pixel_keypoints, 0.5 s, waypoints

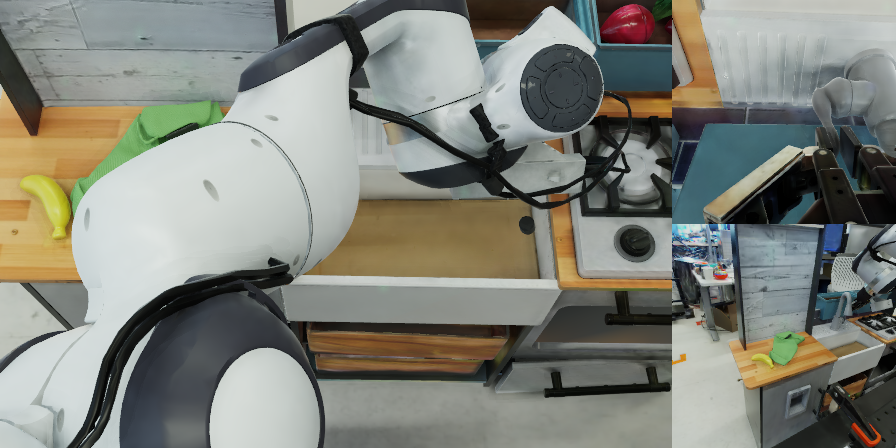R 165 -149 971, -3 -13 99, -100 5 -3, 11. Camera 922, 0 -41 -91

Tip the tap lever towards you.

R660355504645326498628327498
